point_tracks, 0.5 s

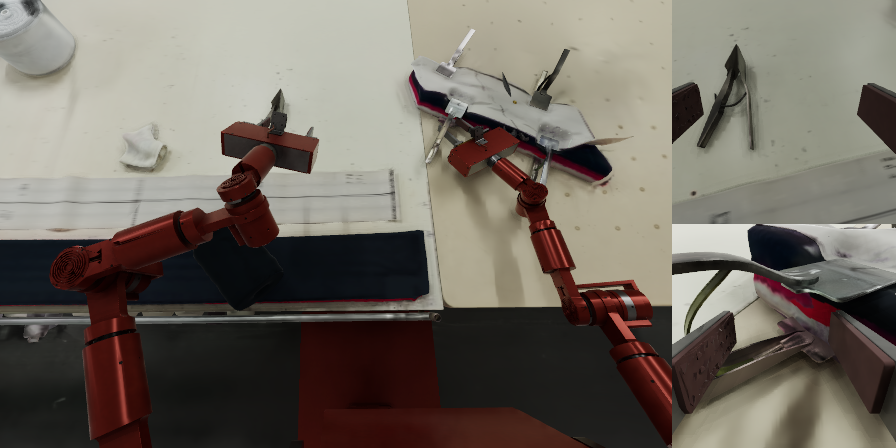R 339 -291 818, -44 -72 53, 89 -43 15, 56. L -106 -218 626, 10 -56 82, 98 21 3, 94. Camera 716, 0 -30 -95
0: (479.7, 149.2, 0.755)
1: (439.9, 130.6, 0.813)
2: (461.1, 120.8, 0.824)
10: (274.3, 144.8, 0.528)
11: (313.9, 133.2, 0.628)
12: (264.6, 122.2, 0.625)

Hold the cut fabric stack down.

0: (478.7, 150.1, 0.754)
1: (438.4, 132.0, 0.813)
2: (460.3, 121.6, 0.824)
10: (272.4, 145.3, 0.532)
11: (311.5, 133.9, 0.633)
12: (262.6, 122.7, 0.629)
